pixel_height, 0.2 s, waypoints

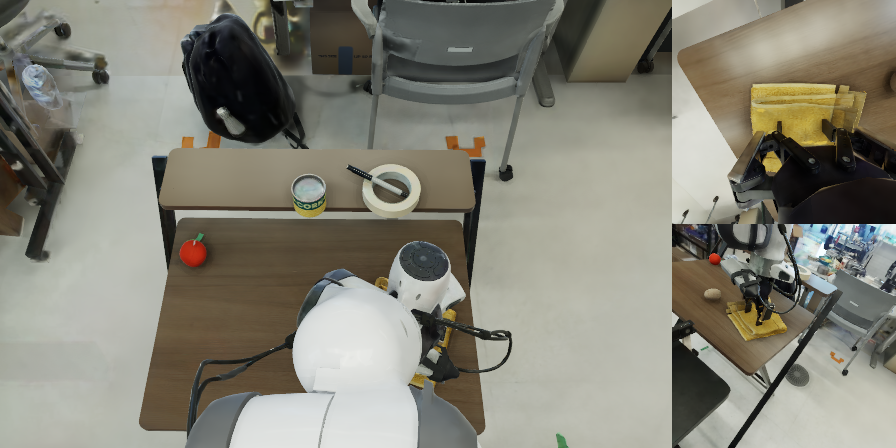R 115 1017 341, -1 100 -1, -96 0 30, 71. Camera 1034, -1 86 51, 100 1 0

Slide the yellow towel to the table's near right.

R414364016501517500499
